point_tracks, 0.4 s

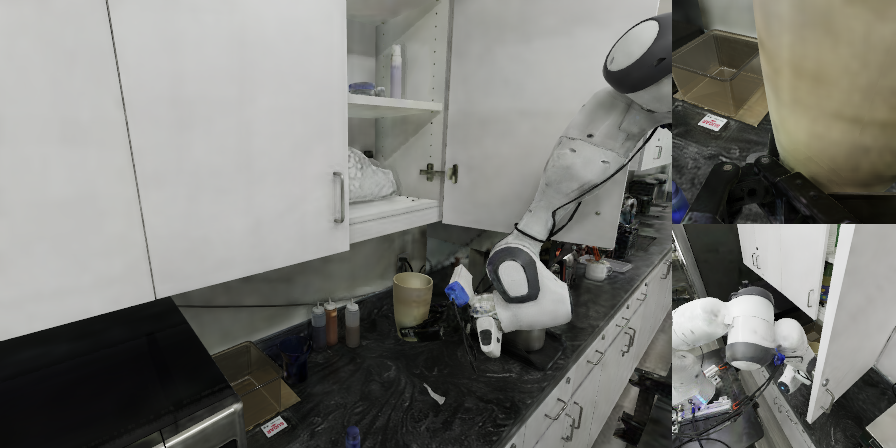R 175 249 806, -81 28 51, 46 -24 86, 75. Camera 685, -2 -97 -23
0: (454.8, 317.6, 0.745)
1: (401.1, 334.4, 0.765)
2: (411.5, 315.1, 0.847)

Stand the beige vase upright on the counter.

0: (449.0, 348.0, 0.727)
1: (396.8, 360.5, 0.761)
2: (402.7, 347.4, 0.809)
